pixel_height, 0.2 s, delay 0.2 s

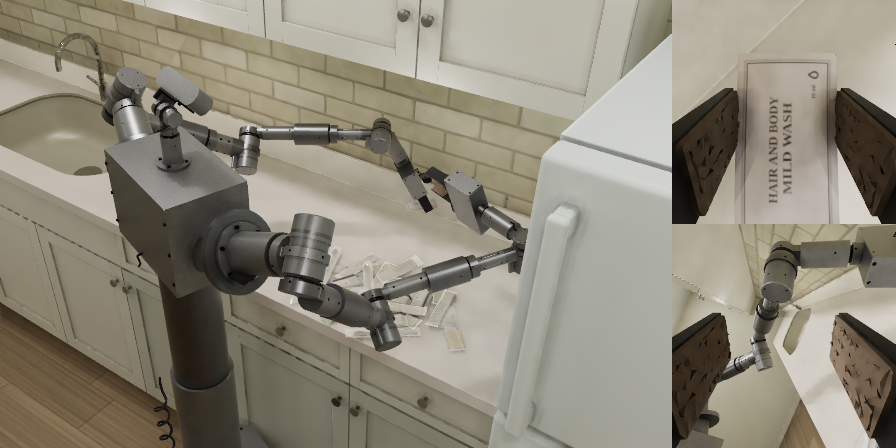R 244 945 1569, -57 -1 82, 34 91 25, 51. L 262 1185 1843, 46 88 9, 17 1 -98, 46. Camera 1275, 0 56 83, 100 0 0

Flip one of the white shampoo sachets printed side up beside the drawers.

R434181328499499500499 L424218033500500500496
